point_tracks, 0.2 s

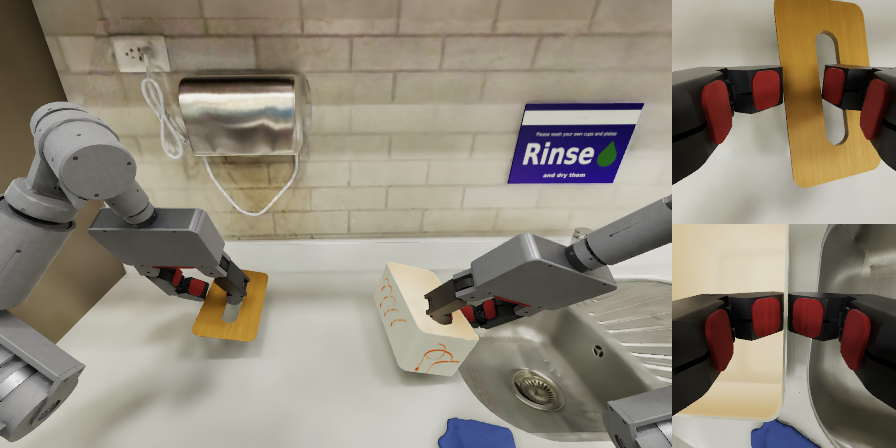R 224 197 671, -40 51 76, 91 29 29, 1. L -282 160 722, 5 59 80, 99 4 -9, 19. Base. Camera 547, -1 -90 -44
0: (486.3, 298.8, 0.579)
1: (438.7, 316.8, 0.668)
2: (447.1, 318.9, 0.674)
10: (188.7, 269.6, 0.626)
11: (219.3, 295.5, 0.720)
12: (202.7, 294.4, 0.724)
base: (0.000, 0.000, 0.000)

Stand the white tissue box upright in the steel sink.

0: (492.7, 298.7, 0.579)
1: (444.8, 317.0, 0.667)
2: (452.5, 318.9, 0.673)
10: (191.2, 270.7, 0.627)
11: (219.4, 296.5, 0.722)
12: (206.5, 295.5, 0.725)
